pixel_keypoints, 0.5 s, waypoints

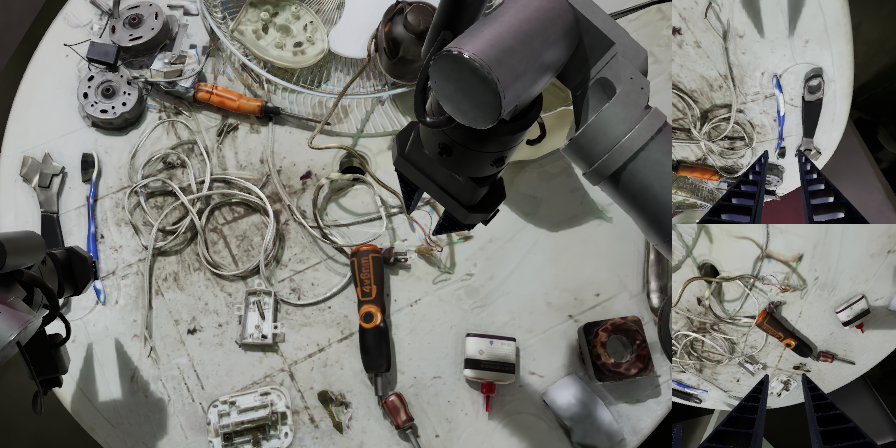R 98 -7 784, -9 39 92, 75 64 -20, 34. L -336 54 876, -7 2 100, -98 17 -7, 31. Camera 979, 0 -30 -95

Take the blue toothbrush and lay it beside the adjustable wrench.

R614416501568467501610516500 L190572495205570496251558496
